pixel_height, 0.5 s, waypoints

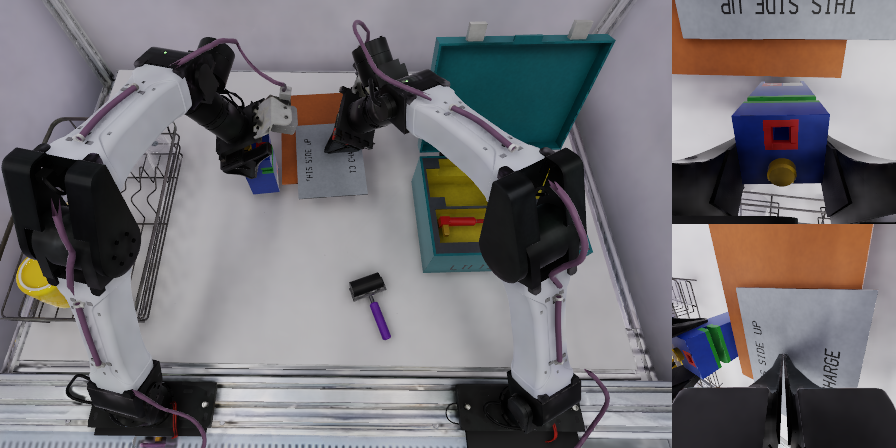R -12 617 461, -52 77 37, 83 56 1, 0. L -160 622 432, 47 88 8, 10 3 -99, 60. Camera 728, 0 90 43, 100 0 0

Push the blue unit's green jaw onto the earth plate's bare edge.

R332151098495500497500 L257167084495500502480
